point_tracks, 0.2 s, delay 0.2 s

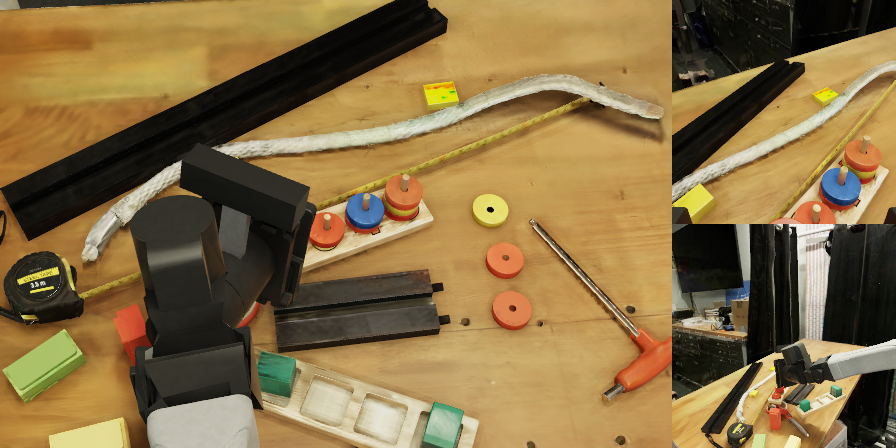R -50 7 820, 36 -57 74, 92 37 -16, 32. Camera 777, 0 -53 -85
0: (220.2, 317.0, 0.732)
1: (254.4, 220.8, 0.825)
2: (306.8, 242.0, 0.816)

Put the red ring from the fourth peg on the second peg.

0: (221.9, 318.2, 0.740)
1: (259.7, 226.8, 0.834)
2: (301.3, 243.1, 0.827)
